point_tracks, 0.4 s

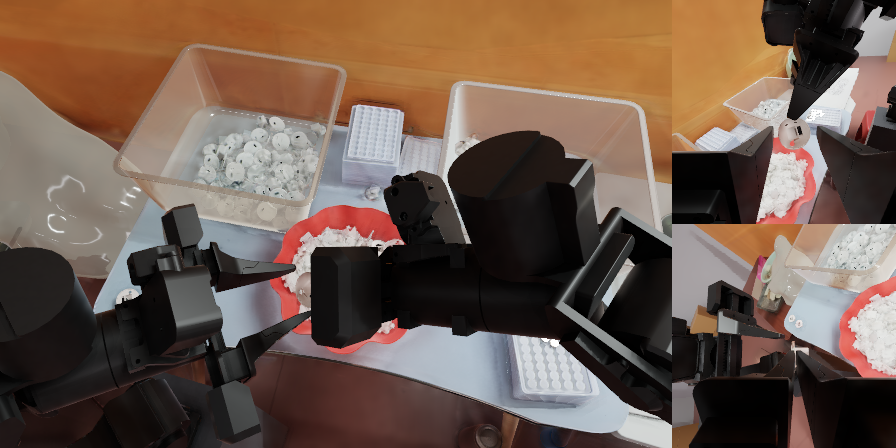R -7 52 372, -79 4 61, 61 3 79, 0. L -40 63 373, 88 -22 42, 36 88 -31, 40. Camera 636, -1 -49 -87
0: (459.0, 289.3, 0.299)
1: (320.9, 283.2, 0.364)
2: (335.3, 281.3, 0.380)
10: (146.4, 338.7, 0.322)
11: (302.1, 326.3, 0.363)
12: (280.1, 263.6, 0.382)

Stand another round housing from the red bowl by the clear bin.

0: (459.0, 289.3, 0.298)
1: (321.0, 283.1, 0.364)
2: (335.1, 281.3, 0.380)
10: (157.6, 337.0, 0.327)
11: (309.9, 324.9, 0.369)
12: (287.2, 262.7, 0.388)
